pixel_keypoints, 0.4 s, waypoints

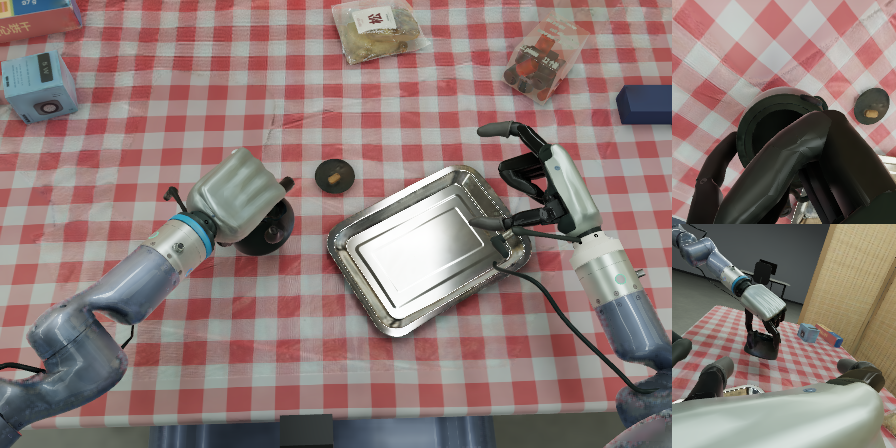R 170 -53 779, -99 -9 10, 11 -98 16, 94, tips 1 76 137, -9 158 143, -16 91 88, -32 91 75, -50 89 66. L -108 -14 864, 10 32 94, 70 -69 16, 80, tips 13 79 130, 27 146 141, 27 87 81, 43 82 71, 59 85 60. Camera 862, 1 -44 -90

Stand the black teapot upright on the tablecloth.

R750445500641507500648359501i500500500 L403449513427474511396515516t500500500i500500500
